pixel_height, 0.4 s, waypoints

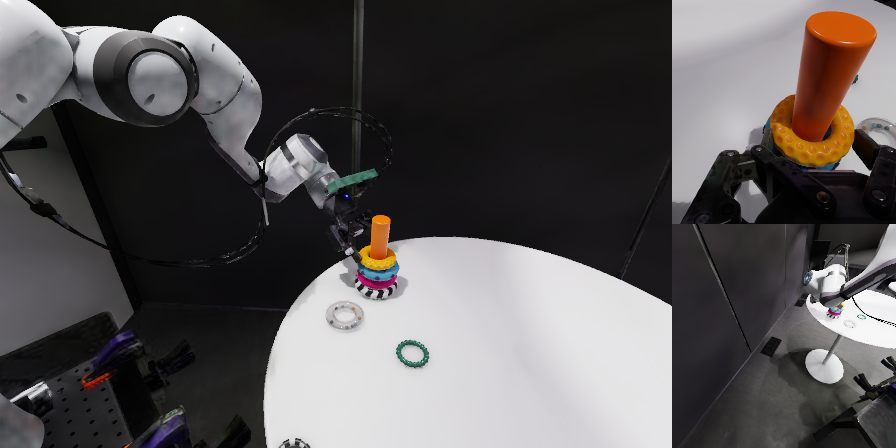R 81 436 652, 54 58 -60, -73 -3 -69, 83. Camera 528, -1 48 88, 100 1 0

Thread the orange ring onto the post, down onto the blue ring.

R375253092500498496505
